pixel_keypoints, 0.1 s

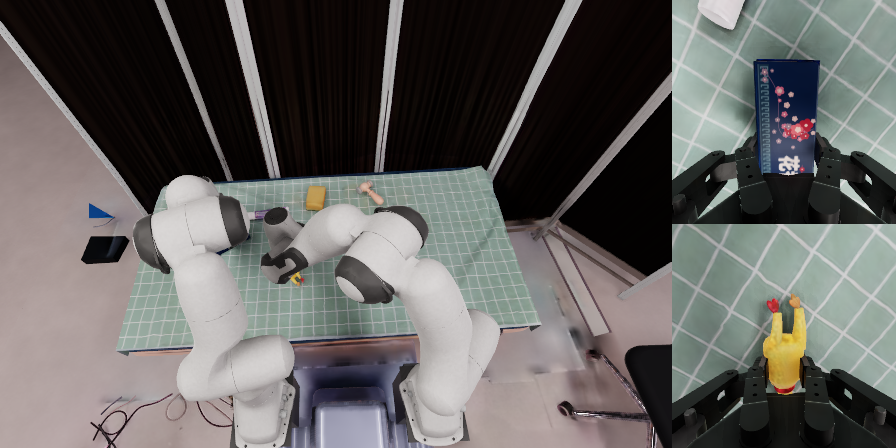R -163 160 1297, 2 56 83, -80 51 -32, 29. L -410 61 1364, 2 56 83, 57 67 -47, 50. Camera 1187, -2 -56 -83

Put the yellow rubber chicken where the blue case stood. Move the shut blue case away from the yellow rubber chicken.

R450541500458564497452569503 L383497500394529506390520494
